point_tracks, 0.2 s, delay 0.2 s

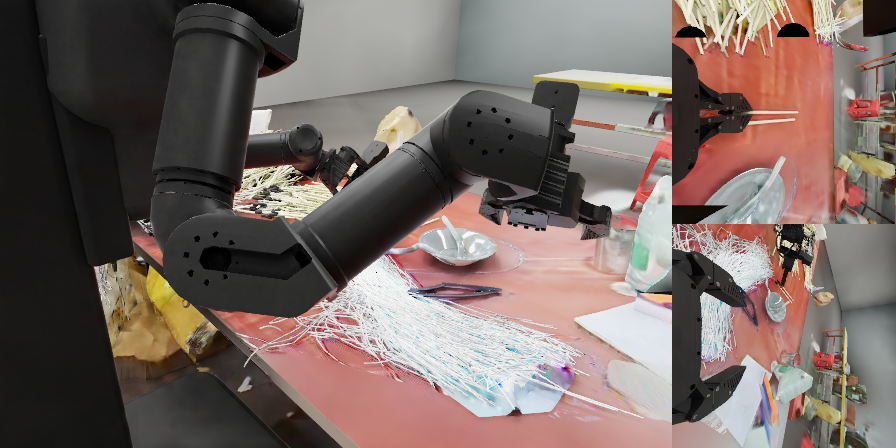R 302 3 748, 33 24 91, 91 19 -38, 108. L 145 1 1291, 49 55 67, 64 29 -71, 5. Camera 528, 0 -92 -39
0: (544.3, 203.5, 0.639)
1: (496.4, 218.4, 0.772)
2: (588.3, 234.7, 0.724)
10: (371.9, 196.7, 1.210)
11: (396.3, 225.8, 1.282)
12: (389.3, 223.0, 1.300)

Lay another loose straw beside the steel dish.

10: (372.1, 196.5, 1.212)
11: (395.7, 225.2, 1.286)
12: (390.0, 222.9, 1.300)
